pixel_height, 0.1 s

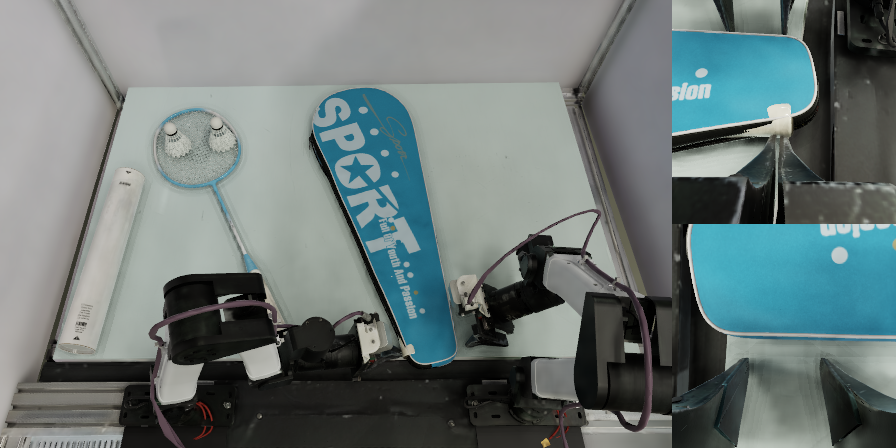R 223 928 321, -72 69 -7, -9 1 100, 56. L 87 924 273, 96 24 15, 16 -1 -99, 0. Camera 947, -2 86 51, 100 2 0

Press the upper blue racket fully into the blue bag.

R462329017499498506501 L398351025500500500500
